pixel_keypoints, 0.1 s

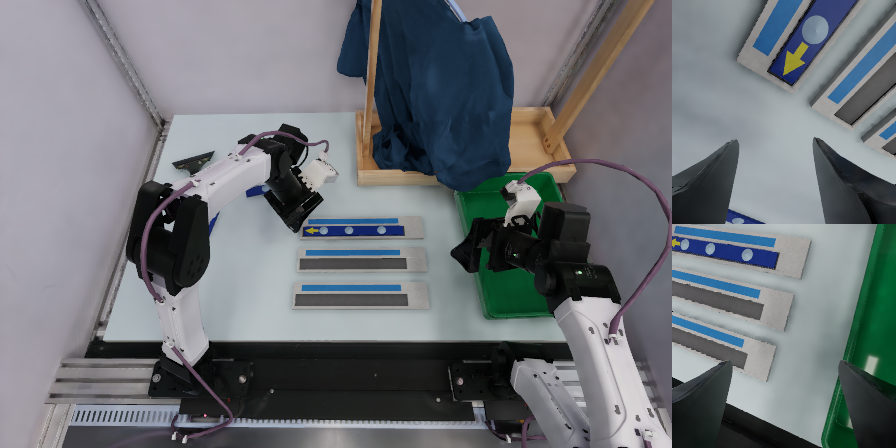R 275 47 765, -39 -29 88, 92 -9 38, 88. L -106 -13 911, 26 40 88, 58 67 -47, 57. Camera 858, -2 -51 -86

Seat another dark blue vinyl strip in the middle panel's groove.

R686571500615540499659531502 L415454480448501488426469485
